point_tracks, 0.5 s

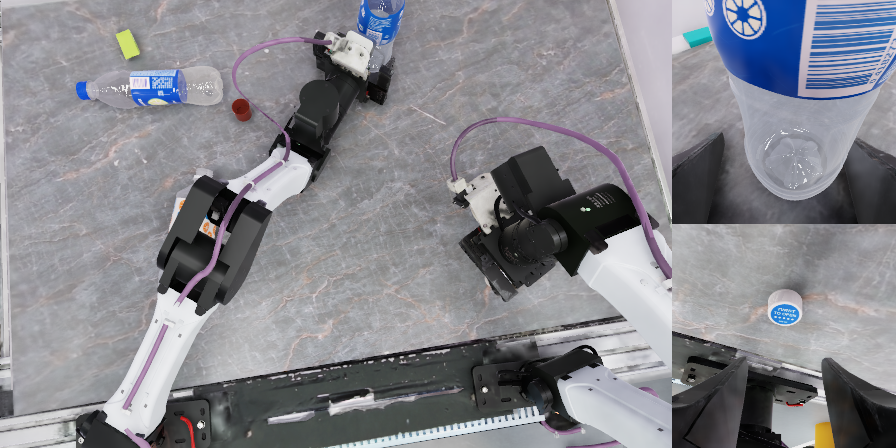R 260 73 676, -2 20 98, 81 -58 14, 55. L 56 -304 788, 48 -87 15, 88 47 -6, 85. Camera 741, 2 -18 -98
0: (547.9, 264.2, 0.558)
1: (490.1, 287.8, 0.670)
2: (527.8, 258.2, 0.681)
10: (335.2, 106.9, 0.770)
11: (394.5, 63.8, 0.785)
12: (341.7, 36.8, 0.791)

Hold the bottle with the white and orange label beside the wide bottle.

0: (547.9, 264.2, 0.558)
1: (490.4, 287.6, 0.670)
2: (527.5, 258.4, 0.681)
10: (319.3, 115.5, 0.681)
11: (384.8, 73.7, 0.714)
12: (326.6, 44.0, 0.721)
